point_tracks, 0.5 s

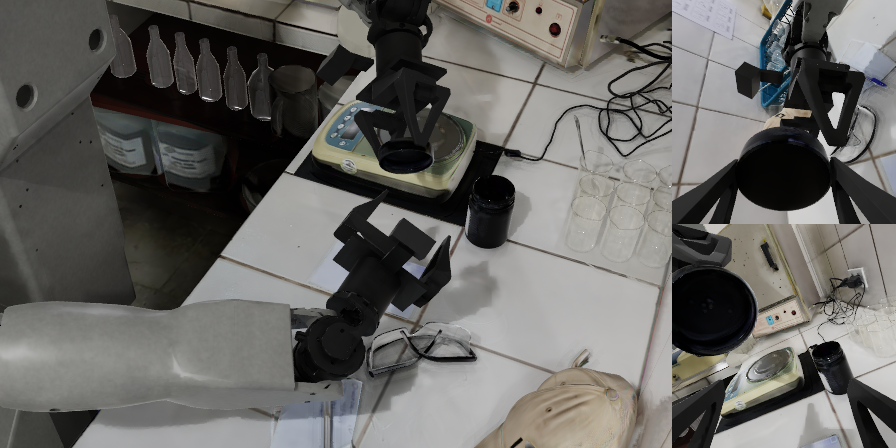R 91 -2 979, 48 -67 56, 80 59 2, 89. L 78 -89 963, 1 93 -38, -48 34 81, 64. Base. Head 0 59. Camera 859, 0 -71 -70
0: (365.8, 294.4, 0.912)
1: (375.6, 194.8, 0.979)
2: (449.1, 249.0, 0.980)
10: (399.2, 61.5, 1.009)
11: (383.9, 162.5, 0.997)
12: (423.1, 133.3, 0.930)
base: (0.000, 0.000, 0.000)
head: (0.000, 1.036)

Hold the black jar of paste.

0: (358.2, 264.9, 1.008)
1: (395.8, 199.3, 1.096)
2: (453.8, 254.4, 1.052)
10: (428.3, 34.4, 0.990)
11: (427.1, 135.3, 1.019)
12: (451.7, 132.4, 0.984)
